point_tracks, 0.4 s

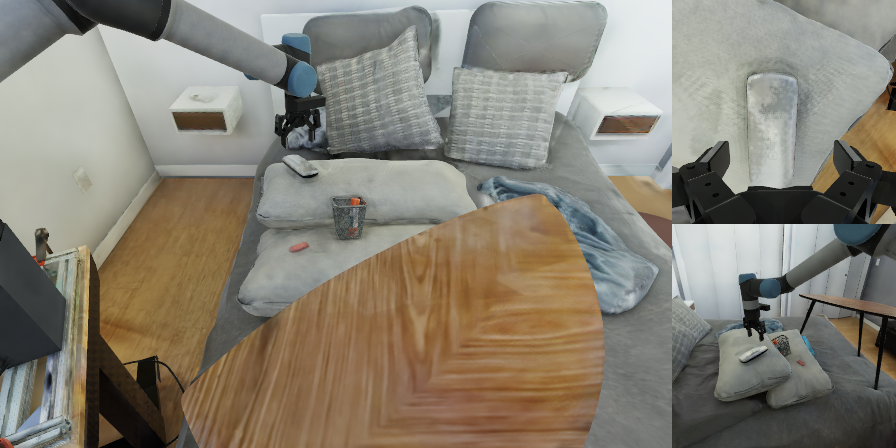R -116 -253 1158, -4 80 59, -82 31 -48, 85. Camera 455, 0 -75 -66
0: (297.8, 104.2, 1.087)
1: (312.9, 139.2, 1.183)
2: (283.6, 146.3, 1.133)

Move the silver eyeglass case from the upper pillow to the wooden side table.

0: (300.5, 111.4, 1.112)
1: (314.8, 145.9, 1.206)
2: (285.9, 152.2, 1.155)
